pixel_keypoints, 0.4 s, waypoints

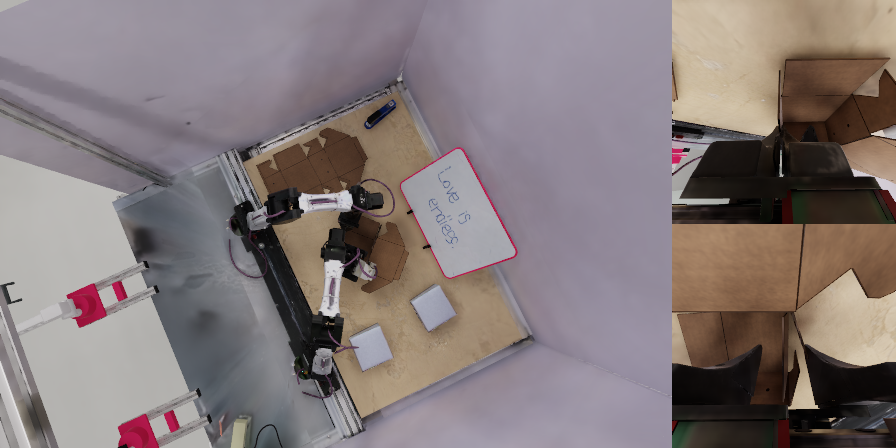R 62 146 1437, 55 25 79, -36 93 -5, 66. L 37 16 1430, -7 32 95, 93 37 -5, 2. Camera 1490, 0 -9 -100

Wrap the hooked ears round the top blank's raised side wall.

R499550504519546505512573504 L513491500511507500508506500
